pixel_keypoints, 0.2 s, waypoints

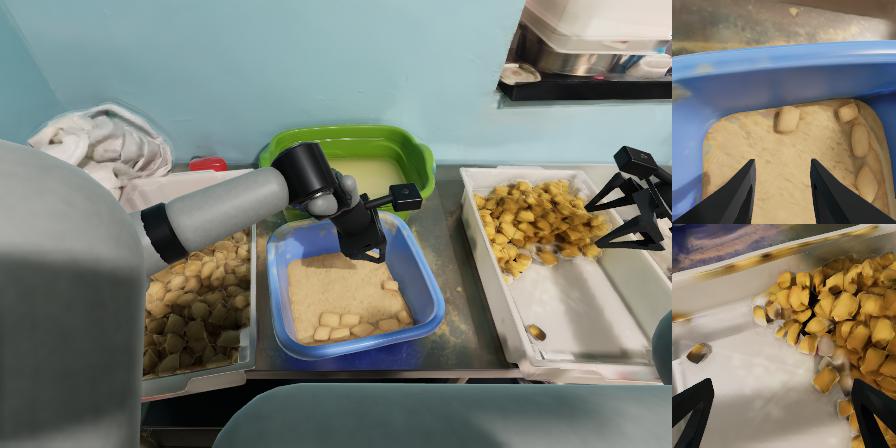R 454 0 574, -58 42 70, 31 -67 67, 89. L 72 47 588, 48 57 67, 13 71 -70, 34. Base. Camera 585, 1 -70 -71

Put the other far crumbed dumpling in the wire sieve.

R850449500 L520498555551574543545537545 B500500500
